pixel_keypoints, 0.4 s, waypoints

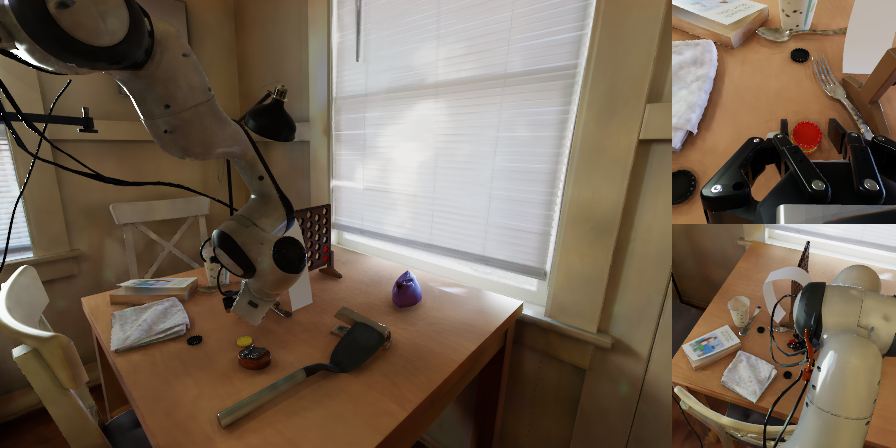R -235 210 851, -45 45 77, 82 -12 55, 48. Camera 429, 0 -97 -23

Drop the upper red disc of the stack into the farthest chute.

R422602500405624515414620486
